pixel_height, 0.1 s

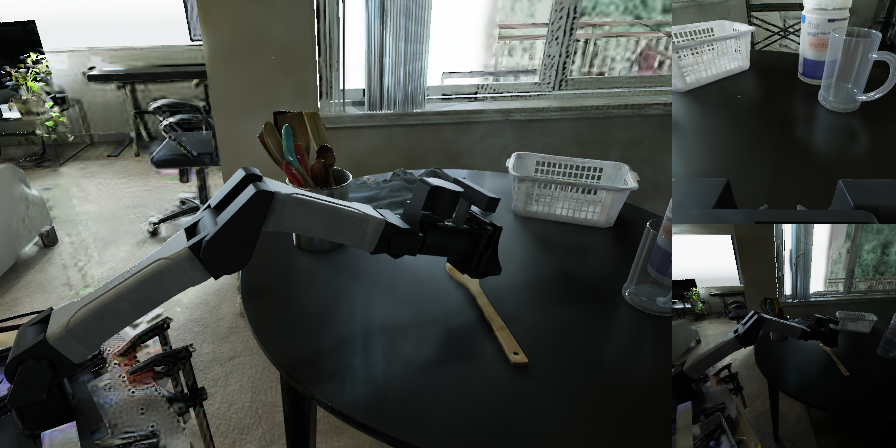R 274 450 692, 87 32 36, 38 0 -93, 25. Camera 518, -1 46 89, 100 2 0

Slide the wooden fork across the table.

R492288025497501507498
